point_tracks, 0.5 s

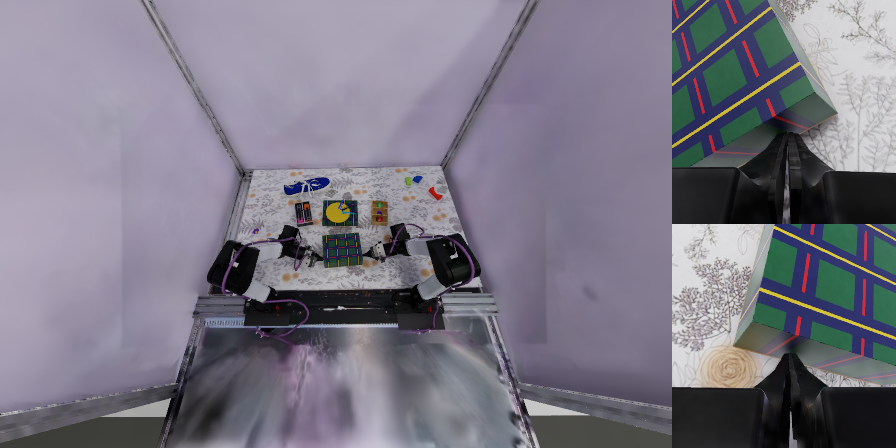R 126 139 985, -93 26 27, -24 -96 11, 0. L -66 154 982, 90 33 28, -31 94 -9, 0. Camera 958, -2 -50 -86
0: (390.8, 248.8, 0.953)
1: (364.7, 257.3, 0.984)
2: (363.6, 253.0, 0.986)
10: (295.6, 250.8, 0.948)
11: (320.5, 260.8, 0.981)
12: (322.0, 256.5, 0.983)

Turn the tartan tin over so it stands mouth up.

0: (393.0, 243.1, 0.886)
1: (364.8, 252.8, 0.910)
2: (363.5, 248.0, 0.913)
10: (292.5, 244.3, 0.877)
11: (319.8, 255.2, 0.906)
12: (321.4, 250.6, 0.908)
